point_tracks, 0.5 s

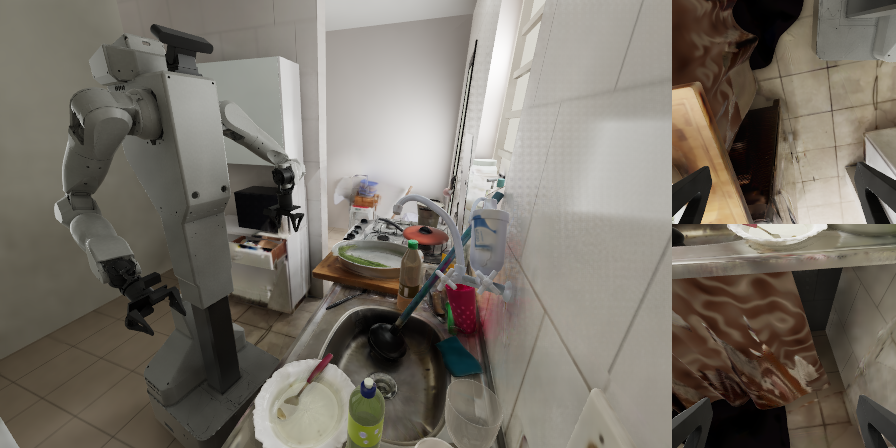R -465 269 747, 79 58 -22, -45 30 -84, 89. L -201 14 1115, 1 94 33, -85 -17 50, 89. Base. Head 0 33. Camera 601, 0 -94 -34
0: (140.3, 293.6, 0.773)
1: (185.8, 310.0, 0.793)
2: (147.2, 333.9, 0.702)
10: (285.3, 199.1, 1.075)
11: (277.5, 225.2, 1.143)
12: (297.6, 229.9, 1.088)
base: (0.000, 0.000, 0.000)
head: (0.000, 0.581)

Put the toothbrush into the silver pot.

0: (140.4, 293.6, 0.773)
1: (185.9, 310.0, 0.793)
2: (147.3, 333.9, 0.702)
10: (285.3, 199.1, 1.075)
11: (277.5, 225.2, 1.142)
12: (297.6, 229.8, 1.088)
base: (0.025, -0.002, -0.016)
